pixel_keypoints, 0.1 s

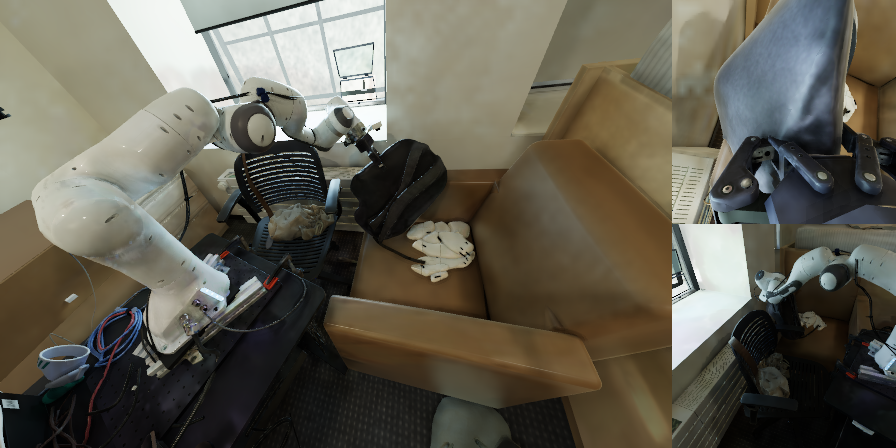R 215 -250 944, 68 67 29, -13 50 -86, 71. Camera 543, -18 -68 -71

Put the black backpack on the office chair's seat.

R533375466551406451551411485
